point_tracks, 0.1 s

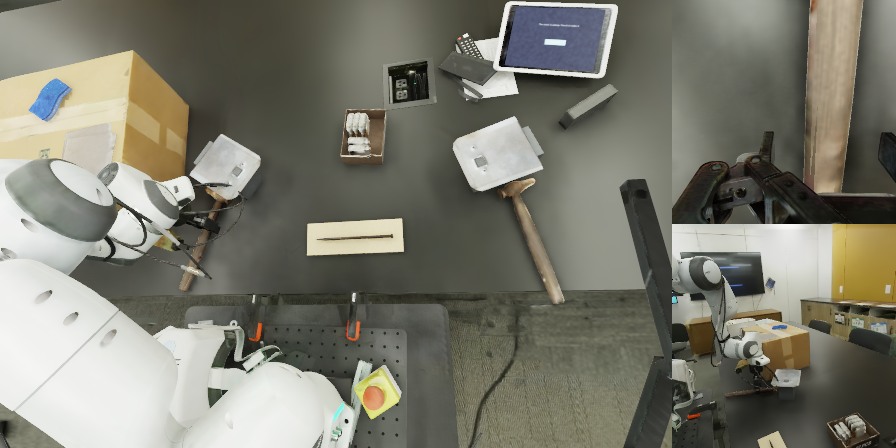R -375 9 1068, 29 31 91, -90 -23 36, 77. Camera 954, -20 -28 -94
0: (179.1, 213.2, 0.959)
1: (220.1, 230.9, 1.050)
2: (194.3, 223.2, 1.086)

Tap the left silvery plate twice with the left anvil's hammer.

0: (179.4, 213.0, 0.958)
1: (220.5, 230.6, 1.049)
2: (194.8, 222.9, 1.084)
